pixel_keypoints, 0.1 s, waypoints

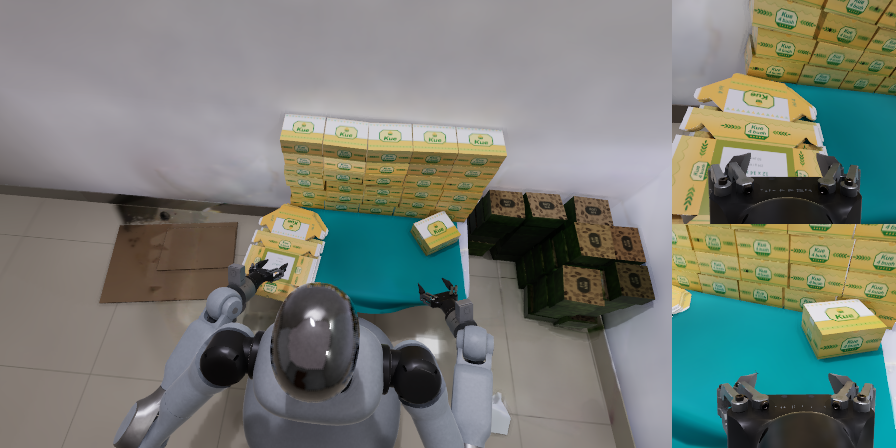R 331 203 1250, -20 -44 88, 97 -21 12, 86. L -210 137 1272, 37 -31 87, 93 13 -35, 79. Camera 1303, 2 -48 -88

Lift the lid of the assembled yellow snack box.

R611615504581588504607579503 L429575505458557505437551503
